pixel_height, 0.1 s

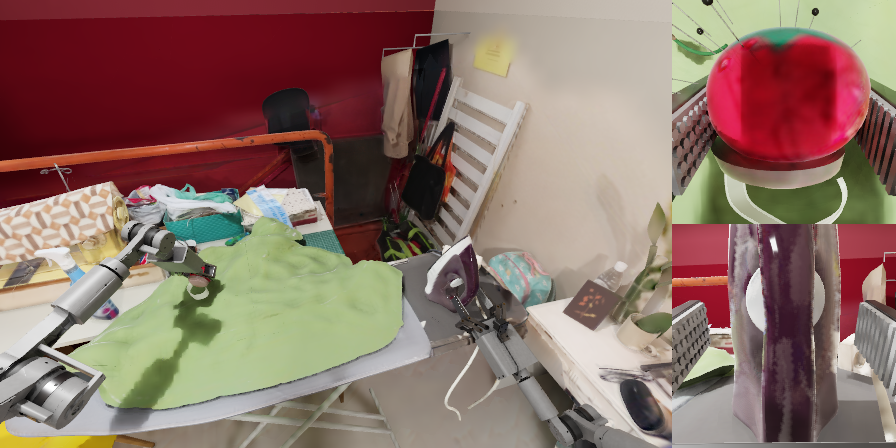R 335 634 575, -37 -32 87, 92 1 39, 72. L -408 672 692, 5 87 49, 100 0 -9, 58. Base. Camera 724, -1 58 82, 100 1 0

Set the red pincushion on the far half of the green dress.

R467294090500500500501 L203276049500500500496
